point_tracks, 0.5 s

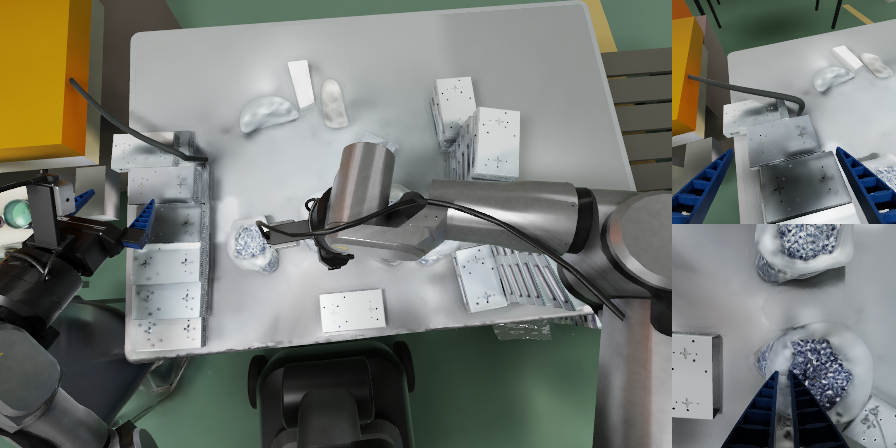R -20 31 653, -19 21 96, -18 -97 18, 10. L -367 -38 561, 11 -68 72, 99 16 0, 101. Camera 754, 1 -18 -98
0: (337.9, 227.2, 0.538)
1: (327.1, 247.2, 0.650)
2: (324.4, 232.2, 0.656)
10: (70.9, 254.2, 0.474)
11: (155.0, 207.3, 0.561)
12: (84.6, 195.6, 0.561)

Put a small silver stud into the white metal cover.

0: (312.0, 212.3, 0.543)
1: (319.2, 232.2, 0.658)
2: (317.7, 217.8, 0.663)
